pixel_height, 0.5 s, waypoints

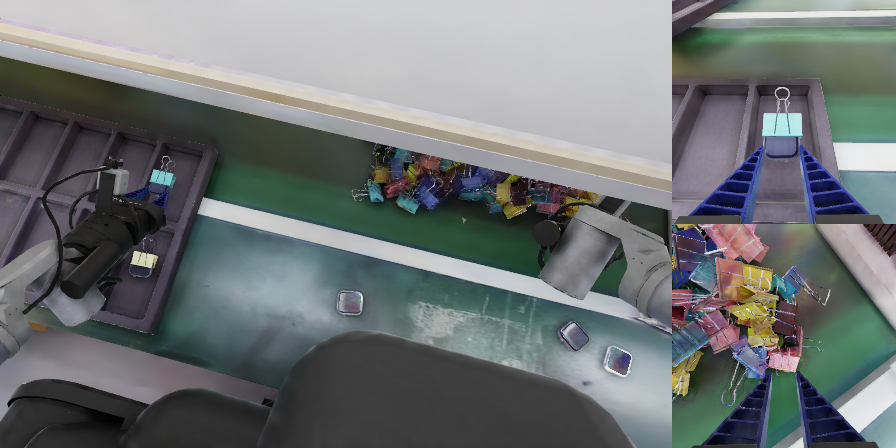R 476 827 242, 49 80 35, 72 -15 -68, 28. L -359 810 341, 18 57 80, 98 0 -22, 39. Camera 876, 0 95 32, 100 0 0

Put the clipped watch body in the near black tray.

R577241049500500500499 L161194047500500500461
